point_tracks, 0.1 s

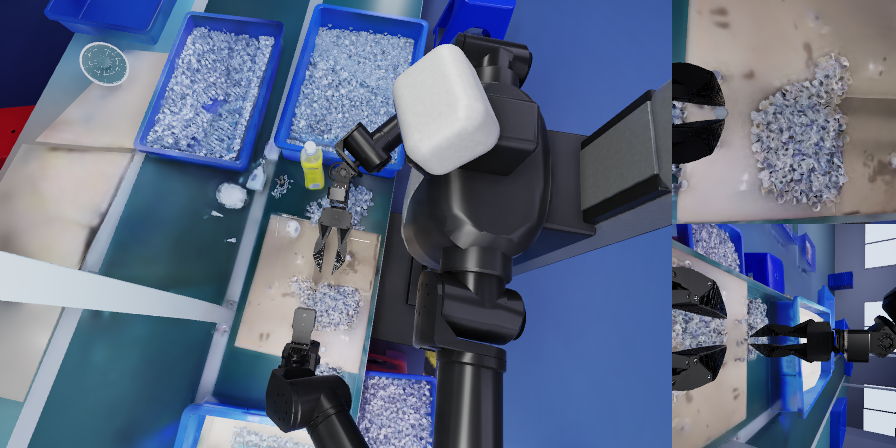R -24 120 911, -18 98 2, -98 -18 6, 28. L -77 320 930, 5 5 100, 99 16 -5, 13. Camera 1047, 0 -30 -95
0: (335.3, 224.8, 0.908)
1: (335.8, 270.9, 0.909)
2: (318.2, 267.5, 0.912)
10: (301.2, 357.1, 0.810)
11: (313.6, 343.1, 0.929)
12: (301.9, 341.1, 0.931)

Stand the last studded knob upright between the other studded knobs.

0: (335.3, 224.8, 0.908)
1: (335.7, 270.9, 0.909)
2: (318.3, 267.5, 0.912)
10: (300.6, 361.2, 0.815)
11: (310.7, 346.6, 0.934)
12: (303.5, 345.3, 0.935)
